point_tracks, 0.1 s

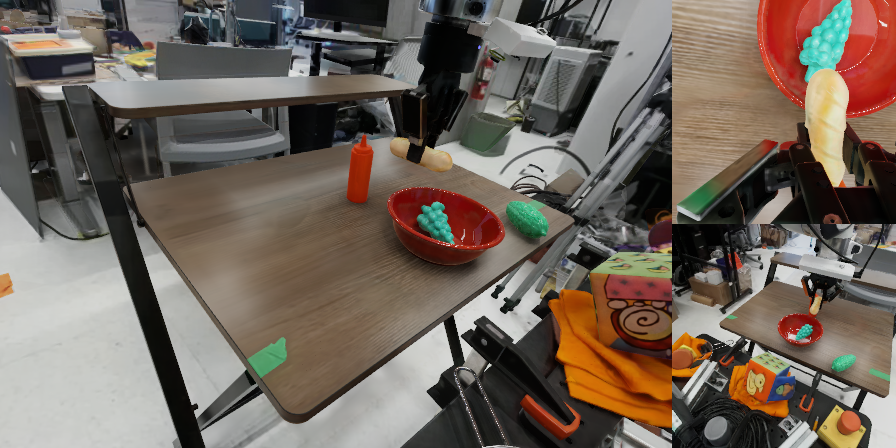R 123 -104 540, -16 85 50, -66 29 -70, 27. Camera 291, 13 -84 -53
0: (446.1, 63.5, 0.480)
1: (428.8, 149.6, 0.557)
2: (412.5, 154.6, 0.524)

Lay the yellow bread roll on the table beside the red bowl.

0: (449.7, 66.8, 0.442)
1: (427.7, 159.7, 0.512)
2: (420.0, 162.6, 0.498)
